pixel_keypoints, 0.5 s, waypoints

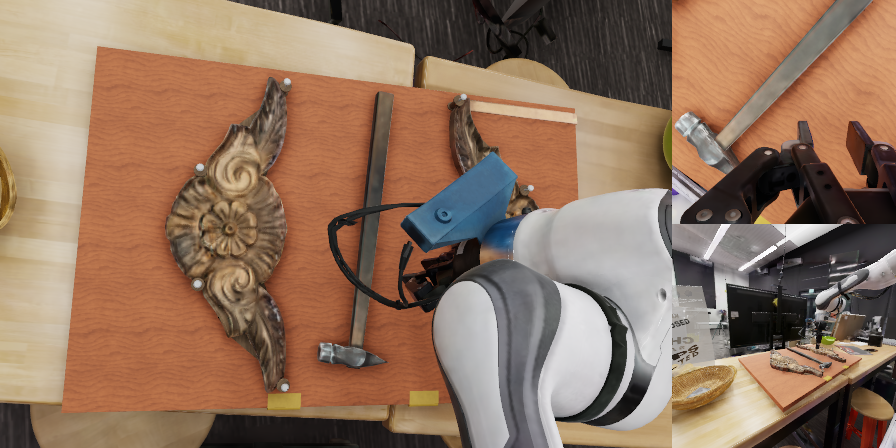R 110 65 657, -39 16 90, 76 -50 42, 33. Camera 732, 24 -13 -96

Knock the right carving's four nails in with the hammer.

R650647516553652469580637495
